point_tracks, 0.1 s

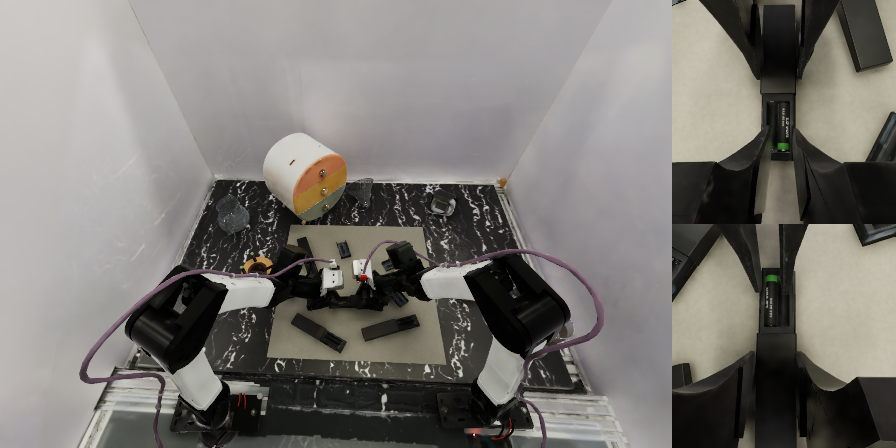R 64 215 838, -85 34 41, -1 -78 62, 34. L 1 213 826, 87 28 40, 2 79 -61, 16. Camera 817, -3 -62 -78
0: (397.5, 288.8, 0.789)
1: (359.0, 308.2, 0.821)
2: (357.9, 290.5, 0.855)
10: (296.9, 291.7, 0.778)
11: (336.4, 305.7, 0.815)
12: (336.1, 293.7, 0.836)

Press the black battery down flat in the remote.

0: (397.5, 288.8, 0.789)
1: (358.8, 305.5, 0.826)
2: (358.0, 293.0, 0.850)
10: (296.3, 289.2, 0.769)
11: (336.4, 303.2, 0.806)
12: (336.2, 291.0, 0.827)
